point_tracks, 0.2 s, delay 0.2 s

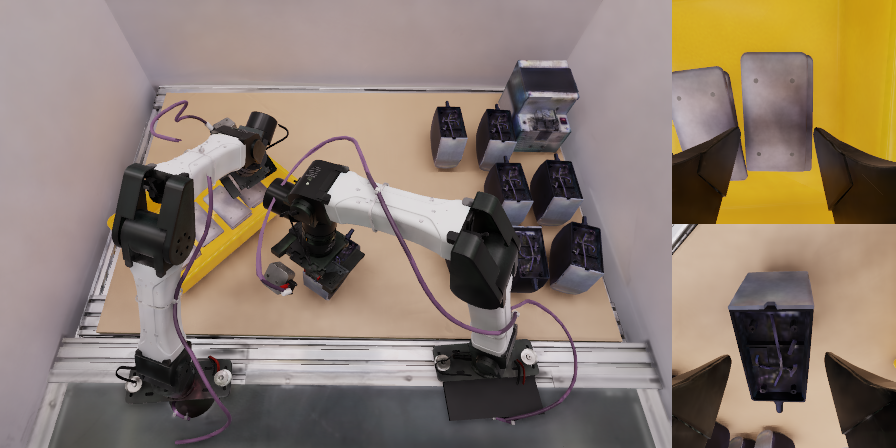R -16 71 785, -7 63 78, -80 -50 33, 88. L -220 -102 976, -38 3 93, 75 -58 32, 68. Camera 842, -1 -47 -88
0: (331.4, 221.6, 0.692)
1: (349.9, 274.5, 0.767)
2: (306.7, 245.8, 0.803)
10: (256.1, 175.9, 0.865)
11: (261.4, 173.1, 0.990)
12: (232.1, 192.7, 0.962)

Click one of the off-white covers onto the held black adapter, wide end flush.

0: (341.5, 211.0, 0.662)
1: (329.5, 271.4, 0.732)
2: (313.0, 222.4, 0.780)
10: (256.1, 175.9, 0.865)
11: (261.5, 173.0, 0.990)
12: (232.0, 192.8, 0.962)
